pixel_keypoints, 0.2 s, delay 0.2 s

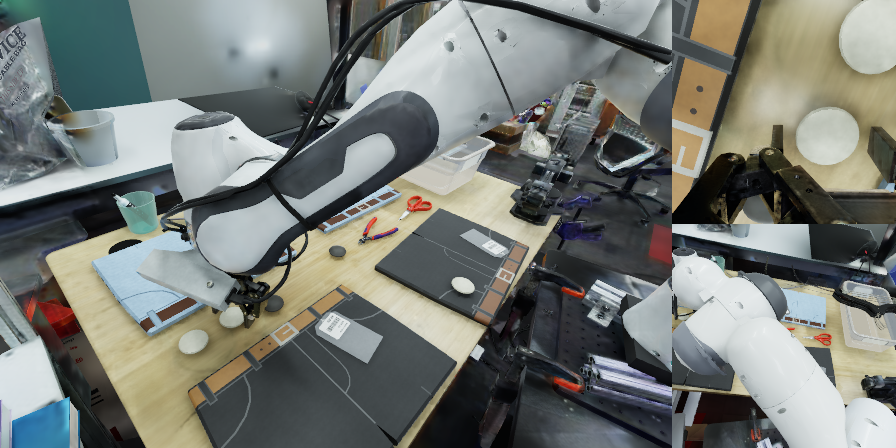R -180 160 573, -8 82 57, -91 -28 29, 64. Camera 481, 7 -83 -56

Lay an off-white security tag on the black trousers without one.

R390558499416648499381623497
